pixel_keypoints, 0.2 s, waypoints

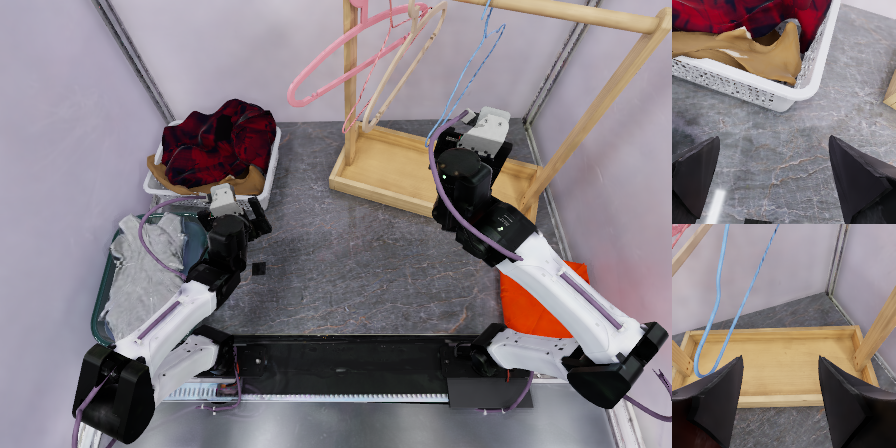R 244 -141 721, 37 -78 51, 93 31 -19, 61. L -226 -22 950, -13 -68 73, 96 -26 -7, 84. Camera 967, -4 -49 -87

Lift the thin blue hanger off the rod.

R604416471607333460648353455 L406540500
